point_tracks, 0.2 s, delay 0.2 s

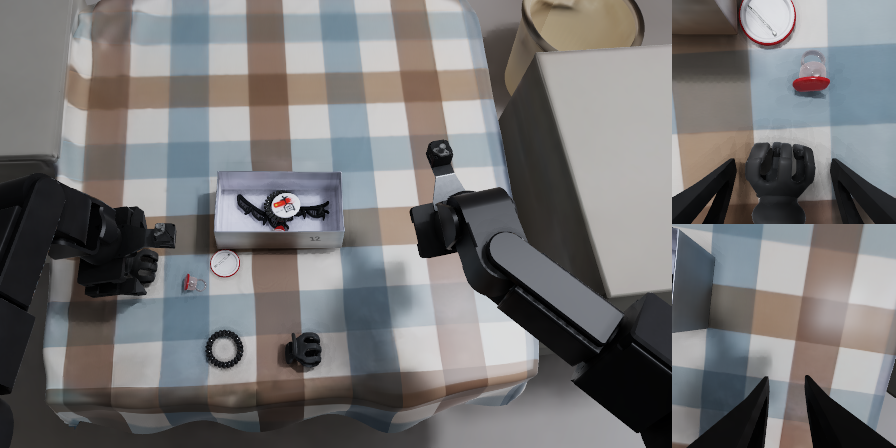R 135 10 890, -15 10 98, 97 -20 16, 28. L -279 61 925, 28 38 88, 3 92 -40, 73. Camera 916, 7 -39 -92
0: (464.4, 221.9, 0.772)
1: (418.0, 234.5, 0.886)
2: (451.0, 227.4, 0.894)
10: (88.8, 236.2, 0.819)
11: (137.5, 297.6, 0.907)
12: (143.6, 236.3, 0.944)

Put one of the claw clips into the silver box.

0: (464.4, 221.9, 0.772)
1: (417.7, 234.6, 0.886)
2: (451.2, 227.4, 0.894)
10: (89.1, 234.2, 0.817)
11: (140.3, 272.3, 0.919)
12: (141.9, 256.8, 0.928)
